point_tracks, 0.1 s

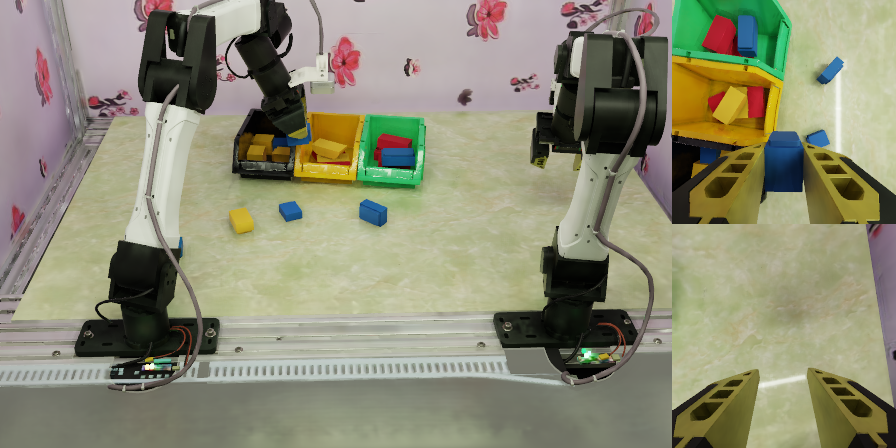R 381 -104 1291, 6 57 82, 99 8 -13, 47. L -63 -173 1367, 44 74 50, 1 56 -83, 31. Camera 748, 0 -83 -55
0: (573.4, 114.7, 1.193)
1: (539.5, 161.7, 1.296)
2: (580.0, 164.4, 1.287)
10: (269.2, 72.3, 1.307)
11: (300.9, 134.8, 1.346)
12: (301.6, 122.2, 1.388)

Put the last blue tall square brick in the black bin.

0: (573.3, 114.6, 1.193)
1: (539.3, 161.6, 1.296)
2: (580.2, 164.3, 1.287)
10: (245.7, 64.4, 1.343)
11: (279.8, 123.3, 1.384)
12: (280.5, 114.3, 1.418)
